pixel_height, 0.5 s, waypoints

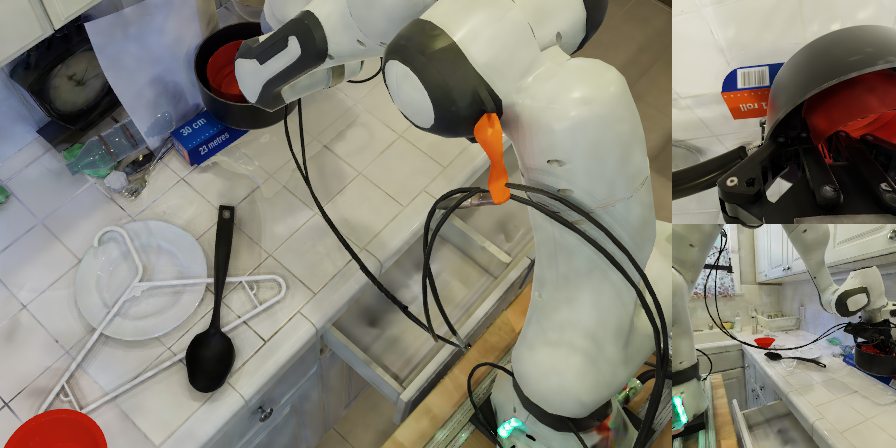R -112 966 859, -23 91 35, -83 1 -56, 18. Camera 1077, 0 87 49, 100 0 0

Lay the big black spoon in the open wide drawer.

R283055190498471491499
